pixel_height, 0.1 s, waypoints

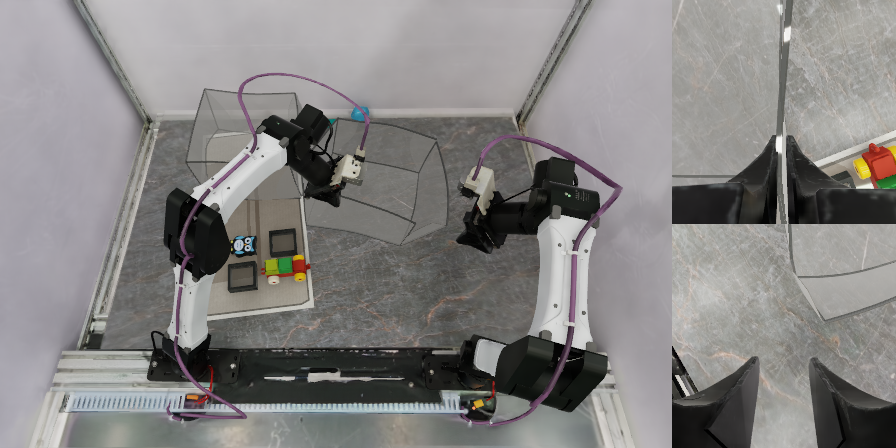R 249 734 396, -65 66 37, 48 -2 88, 38. L -5 812 515, 65 74 -17, -26 0 -97, 4. Camera 966, -1 87 49, 100 1 0

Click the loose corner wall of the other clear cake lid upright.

R461233221500490504501 L340207149497505493496
